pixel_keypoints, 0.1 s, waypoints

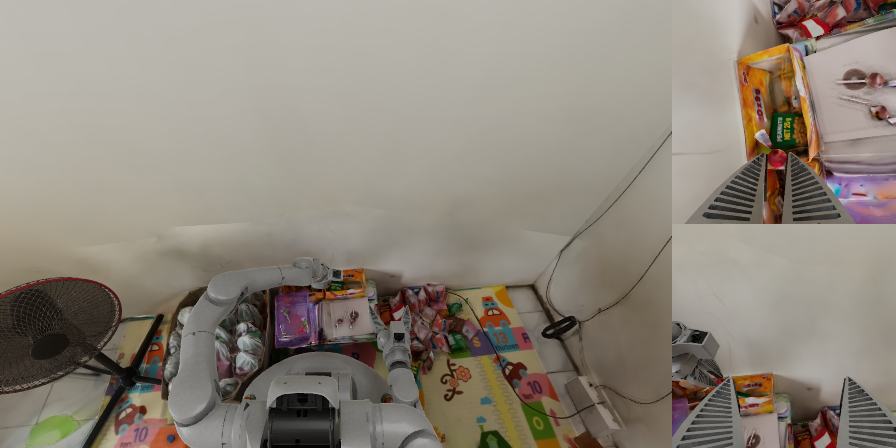R 184 298 1187, 1 -49 87, 100 0 -1, 119. L -36 247 1485, 18 29 94, -7 96 -28, 21. Camera 1653, 0 -64 -77

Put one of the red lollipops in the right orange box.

L494574519501582520501572516
